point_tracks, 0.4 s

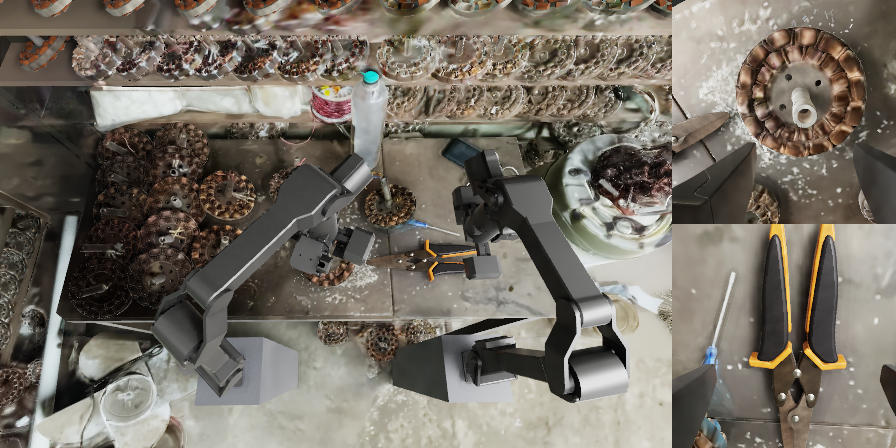R 273 38 767, 1 34 94, 5 94 -34, 85. L -22 38 722, 3 35 94, -92 -36 17, 48. Camera 861, 0 -37 -93
0: (484.9, 222.6, 0.654)
1: (459.6, 219.1, 0.785)
2: (467.9, 265.9, 0.749)
10: (320.4, 221.8, 0.609)
11: (309.6, 236.9, 0.727)
12: (340.5, 249.2, 0.716)

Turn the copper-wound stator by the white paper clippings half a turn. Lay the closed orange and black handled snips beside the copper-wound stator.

done
